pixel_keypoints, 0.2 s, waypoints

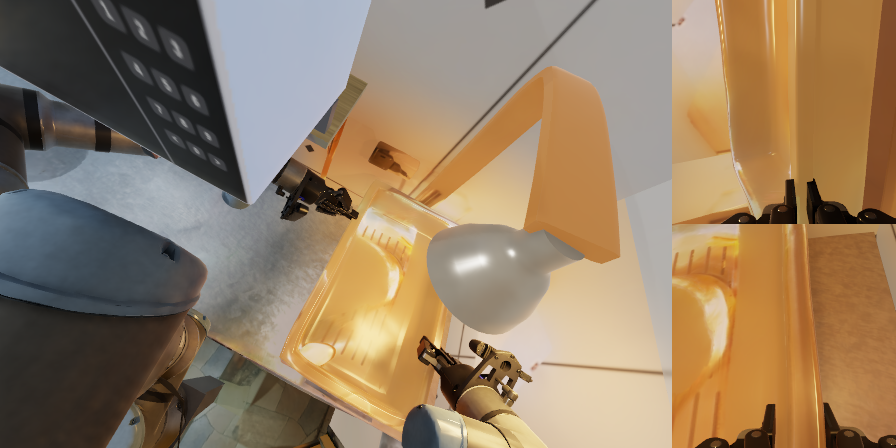R 218 279 556, -6 -8 99, 84 54 9, 33. L 44 -24 652, 79 47 39, -53 21 82, 11. Camera 772, 27 -49 -83

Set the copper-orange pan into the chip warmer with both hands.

R617734540586676534593683529 L479458526512493517517491531
